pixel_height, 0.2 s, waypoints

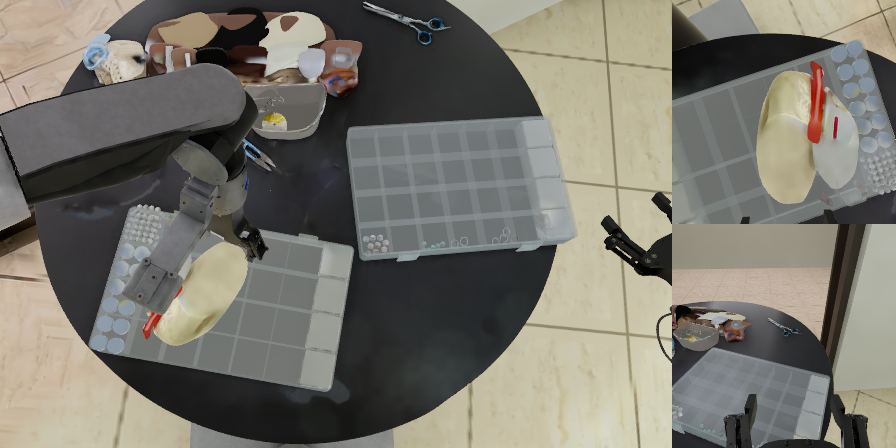R 417 616 216, -40 28 88, 91 1 41, 70. L -95 726 202, -6 99 -12, -89 0 45, 70. Camera 857, 7 95 30, 100 -7 0

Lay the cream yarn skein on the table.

L226248107500500500500
